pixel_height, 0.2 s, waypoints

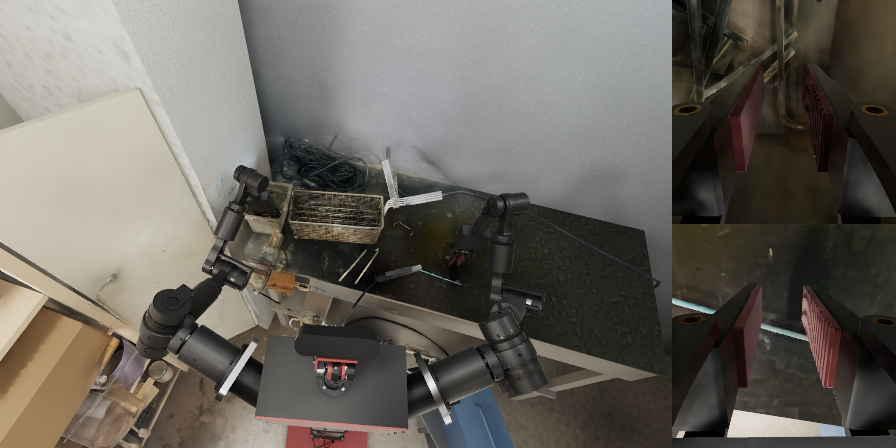R 480 1222 592, -3 100 -2, 100 2 -9, 25. L -232 1284 790, 16 98 9, 98 -15 -9, 24. Camera 1314, 2 85 52, 100 -2 0

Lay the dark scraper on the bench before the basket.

R455261092500500500501 L273222031500500500505
